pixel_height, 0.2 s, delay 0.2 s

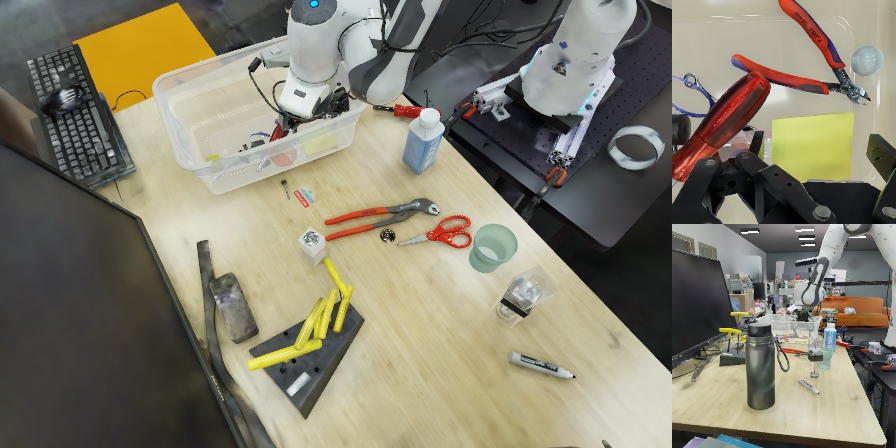R -62 754 648, -7 98 17, 93 0 36, 88. Camera 786, -2 88 47, 100 2 0

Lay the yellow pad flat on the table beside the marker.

R314131013501499500499
